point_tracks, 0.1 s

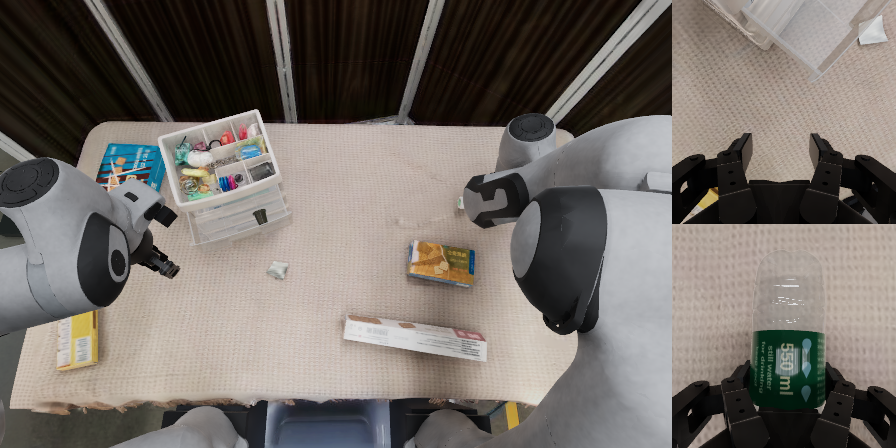R 434 -50 912, 30 36 88, -3 93 -37, 57. L -337 73 693, -1 36 93, 85 50 -19, 51. Camera 858, 1 -37 -93
0: (514.5, 182.3, 0.806)
1: (505.8, 190.6, 0.926)
2: (510.4, 218.5, 0.898)
10: (127.2, 242.3, 0.582)
11: (174.4, 271.8, 0.687)
12: (146.3, 252.6, 0.700)

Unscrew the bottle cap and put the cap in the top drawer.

0: (527.6, 172.3, 0.764)
1: (511.9, 185.6, 0.885)
2: (516.0, 208.8, 0.862)
10: (147.3, 228.1, 0.574)
11: (190.9, 263.3, 0.677)
12: (164.4, 238.8, 0.694)
